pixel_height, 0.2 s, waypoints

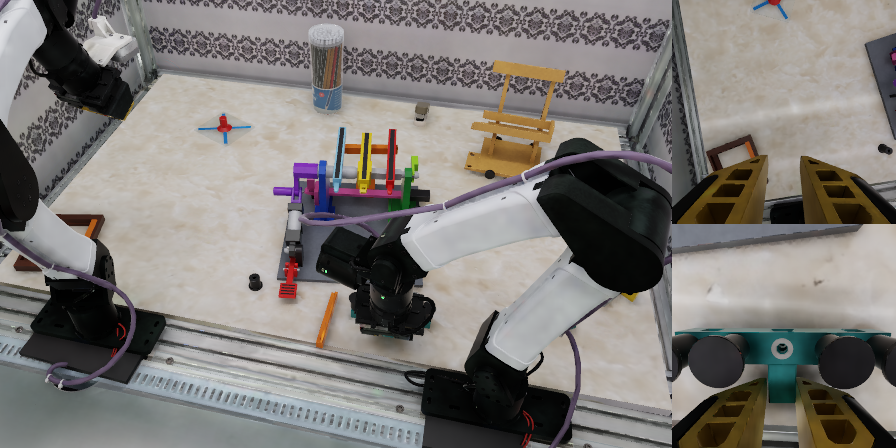R 77 740 519, 5 96 26, 98 0 -17, 18. L -351 505 767, 16 91 39, 92 0 -39, 22. Camera 755, 0 70 71, 100 1 0

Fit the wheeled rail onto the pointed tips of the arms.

R389329017499500500482 L114112249500500500499
